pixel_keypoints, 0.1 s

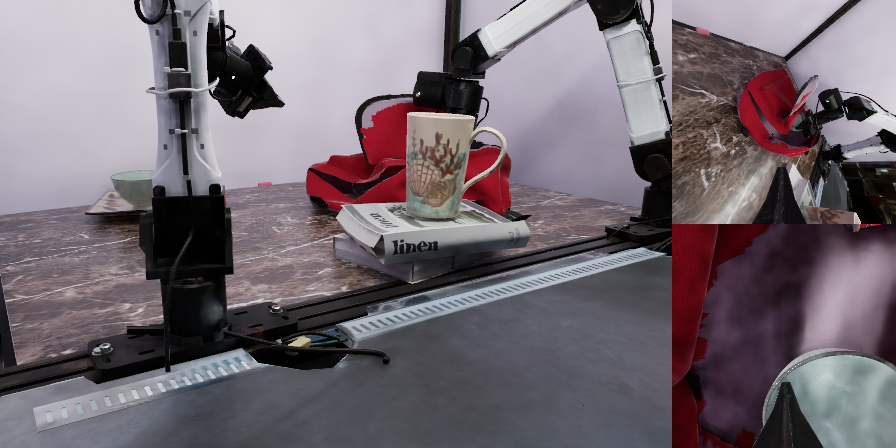R 217 -73 1147, -18 98 9, -57 -18 80, 0. L -98 -205 993, 58 21 78, 65 -70 -29, 0. Camera 269, -1 -97 -25

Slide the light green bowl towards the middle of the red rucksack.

R622351502619443491611443491
